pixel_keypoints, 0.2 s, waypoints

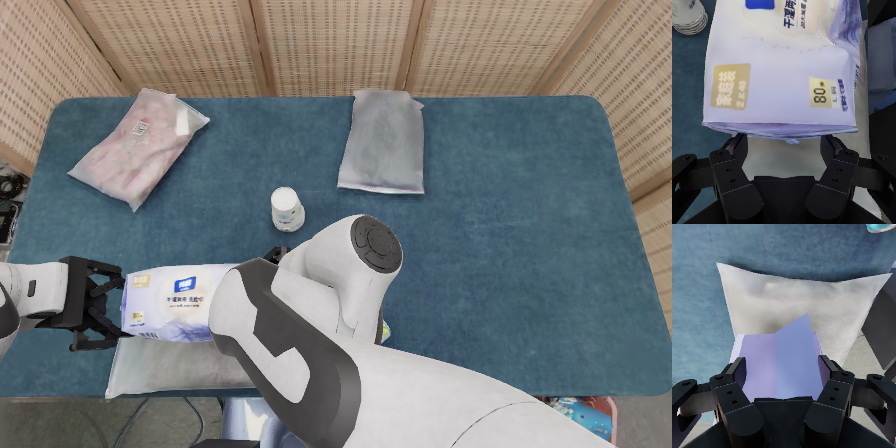R -123 129 692, -51 33 79, 9 94 -34, 65. L -347 145 695, 47 26 84, 12 93 -35, 65. Camera 851, 1 -35 -94

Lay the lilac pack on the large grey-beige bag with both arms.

R426594531399584525404660522 L213645498289688498289609500
